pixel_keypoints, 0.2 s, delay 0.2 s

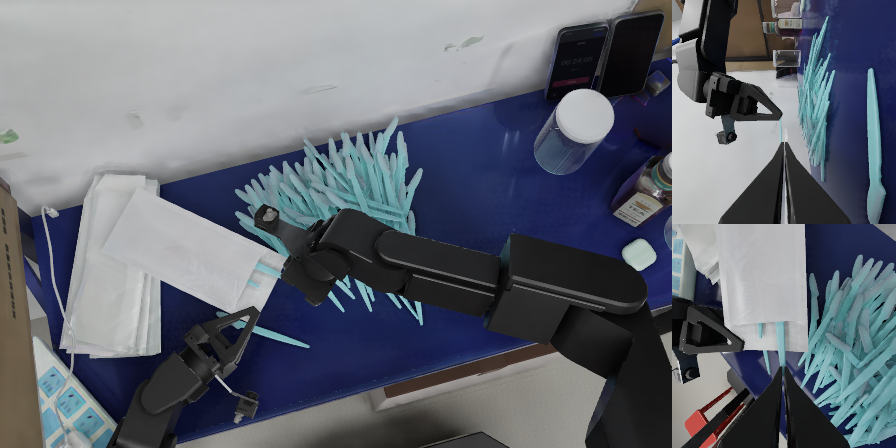R -58 77 1141, -43 33 84, 46 -72 52, 2. L -120 129 1142, 72 -67 20, 0 28 96, 1. Camera 1221, 0 -28 -96

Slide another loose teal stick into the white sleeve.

R493540498455585500462572498 L352724500416638498416635501
